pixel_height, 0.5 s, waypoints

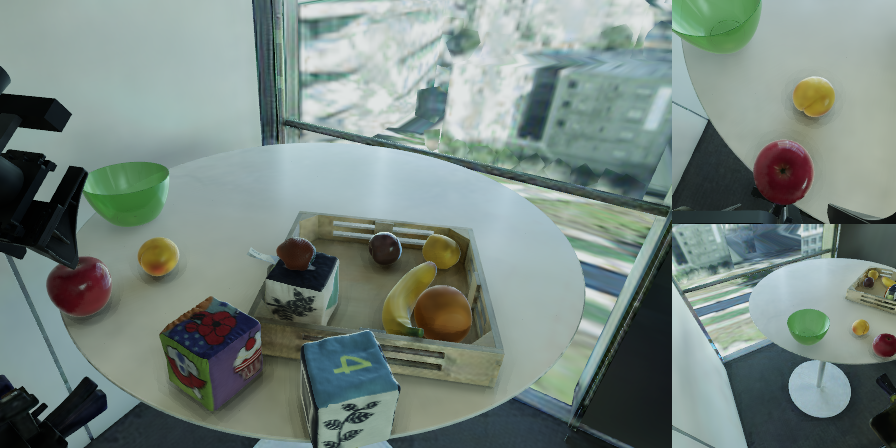R -346 291 408, 14 81 57, 97 0 -24, 74. Camera 402, 1 50 87, 100 -3 0

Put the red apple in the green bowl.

R065269075501503500500
